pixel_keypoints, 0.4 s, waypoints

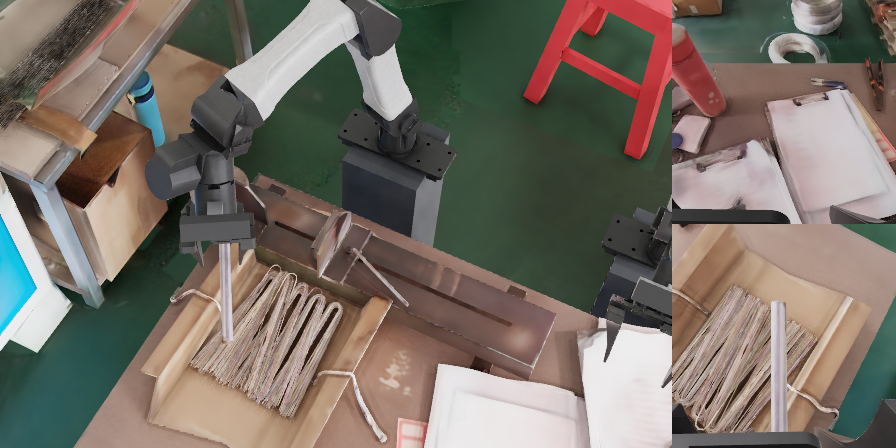R -168 49 1495, 2 91 42, -99 6 -9, 52. L 381 180 1295, -35 92 18, -89 -39 24, 73. Camera 1416, 0 -54 -84

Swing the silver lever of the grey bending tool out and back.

R378424488410542479364547481 L837583500764689500834735500
